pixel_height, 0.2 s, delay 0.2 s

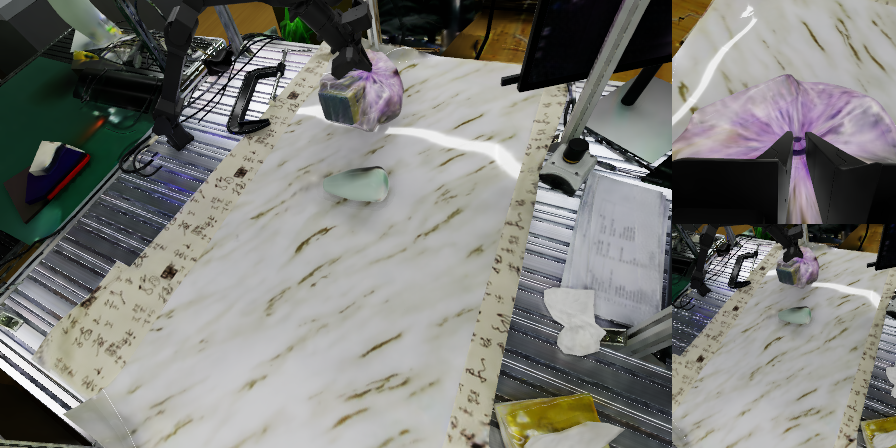R -22 527 769, 57 82 -4, -8 0 -100, 7. Camera 686, -15 83 53, 98 18 0

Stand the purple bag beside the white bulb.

R377087134498510500493
